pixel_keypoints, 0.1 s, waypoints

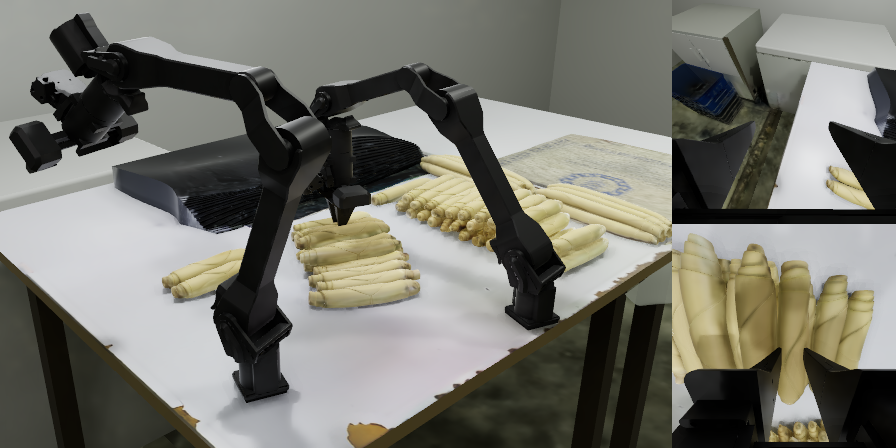R 7 -5 1408, 3 93 37, -35 -34 87, 23. L -410 -96 1064, -65 45 61, 50 -34 79, 86. Camera 604, 0 -92 -39

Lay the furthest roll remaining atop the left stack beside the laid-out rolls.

R494377479499473481493464478 L260337500252389500194418500
